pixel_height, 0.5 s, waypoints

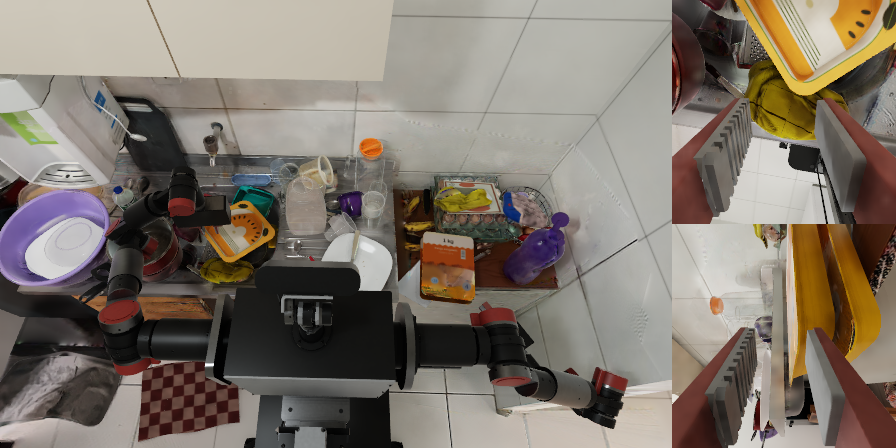R 492 1234 369, -50 1 86, -1 100 -1, 24. L -360 998 528, -9 99 6, 99 8 12, 31. Camera 1321, 1 88 48, 100 -1 0

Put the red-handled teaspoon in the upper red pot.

R485308086500500500499 L265238240490473490499
